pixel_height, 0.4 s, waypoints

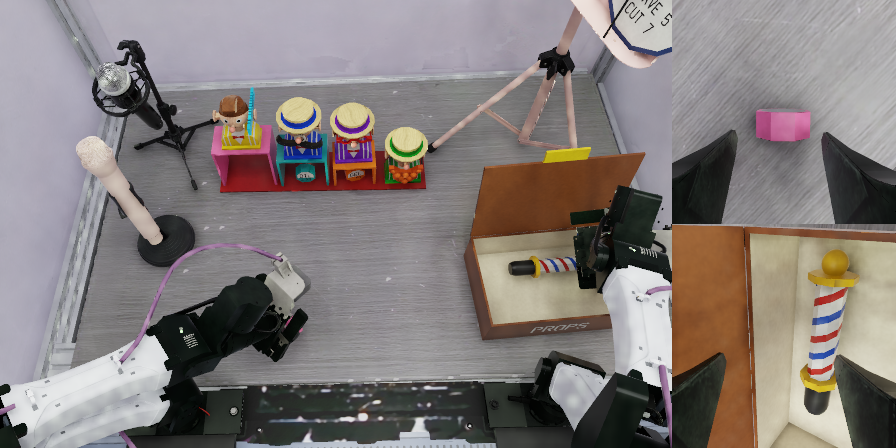R 398 848 425, 34 78 53, 12 52 -84, 77. L -128 904 310, 50 70 51, 70 2 -71, 59. Camera 957, -3 87 49, 100 4 0

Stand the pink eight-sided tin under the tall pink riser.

R582244109500500500501 L289321040503501496501
